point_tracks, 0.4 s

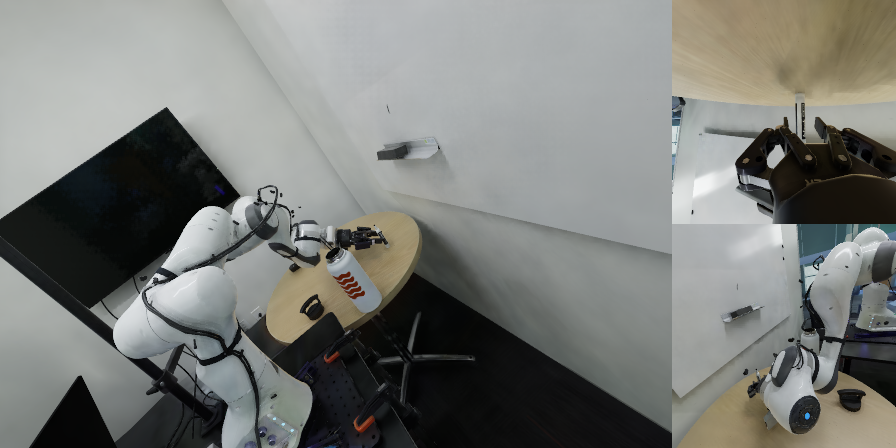R 173 52 1288, 99 -4 -17, 12 -50 86, 51. Camera 654, -54 -76 -36
0: (349.6, 238.2, 1.307)
1: (379.5, 242.0, 1.257)
2: (379.7, 232.6, 1.318)

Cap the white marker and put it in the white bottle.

0: (334.3, 238.7, 1.300)
1: (363.8, 244.0, 1.253)
2: (364.8, 234.3, 1.313)
